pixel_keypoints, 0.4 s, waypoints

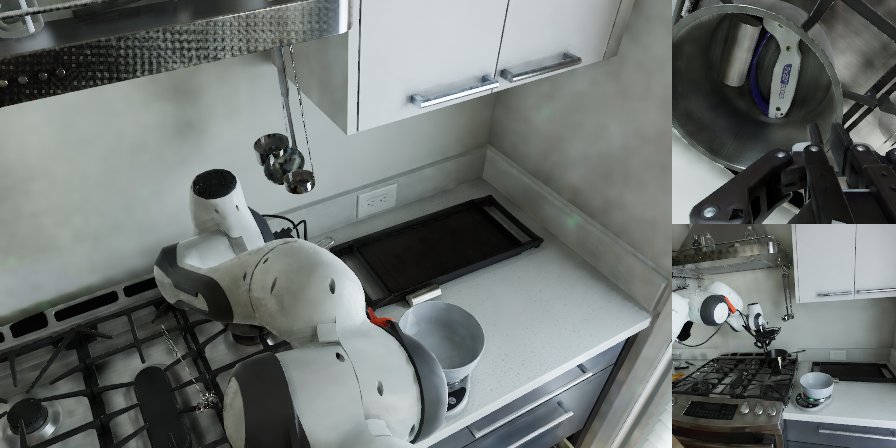R -219 130 1161, -10 56 82, -48 70 -53, 14. Camera 1035, 0 -76 -64

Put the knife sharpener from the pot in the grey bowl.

R409540529411567530403591529
